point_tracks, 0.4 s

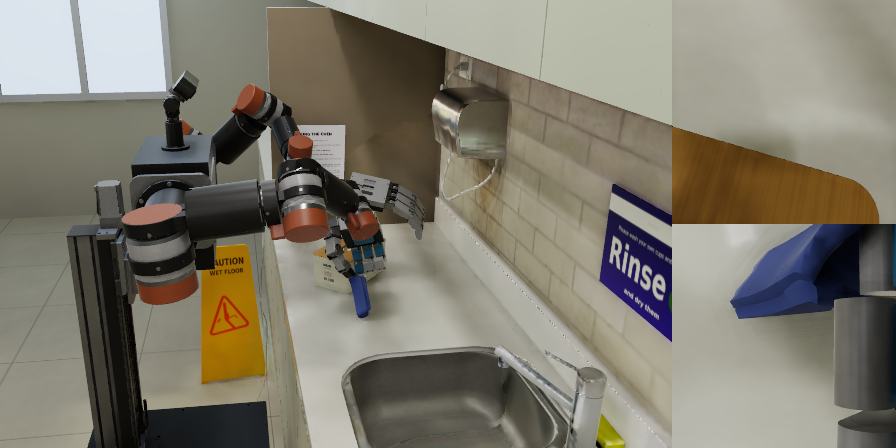R 49 147 1805, 8 93 -37, -71 -21 -68, 0, tips -97 -78 126, -87 -93 122, -50 -87 90, -26 -103 88. L 119 25 2025, 0 72 69, 95 -21 23, 144, tips -104 35 147, -157 205 127, -125 219 128, -95 235 127. Camera 840, 0 -94 -34
0: (350.9, 237.1, 1.848)
1: (357.3, 280.3, 1.811)
2: (352.1, 279.1, 1.798)
3: (-0.097, -0.078, 0.126)
4: (-0.087, -0.093, 0.122)
5: (-0.050, -0.087, 0.090)
6: (-0.026, -0.103, 0.088)
10: (378.3, 202.0, 1.942)
11: (402.2, 226.4, 2.044)
12: (350.2, 238.4, 2.006)
13: (-0.104, 0.035, 0.147)
14: (-0.157, 0.205, 0.127)
15: (-0.125, 0.219, 0.128)
16: (-0.095, 0.235, 0.127)

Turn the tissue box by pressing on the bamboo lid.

0: (349.7, 237.3, 1.847)
1: (355.6, 280.6, 1.810)
2: (350.3, 279.3, 1.796)
3: (-0.097, -0.078, 0.125)
10: (378.4, 202.3, 1.940)
11: (402.8, 226.8, 2.041)
12: (350.4, 238.6, 2.005)
13: (-0.103, 0.035, 0.147)
14: (-0.158, 0.206, 0.126)
